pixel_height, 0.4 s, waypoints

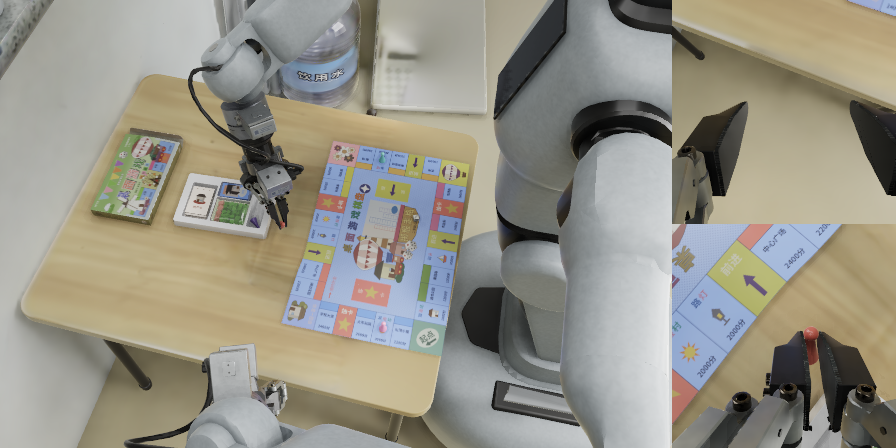R -104 1038 630, 21 88 -43, -89 0 -45, 10. L -131 958 303, -7 87 49, 99 0 13, 62. Camera 1101, -1 86 52, 100 1 0

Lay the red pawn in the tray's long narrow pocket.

R269212064524493513495 L250387143499501500499
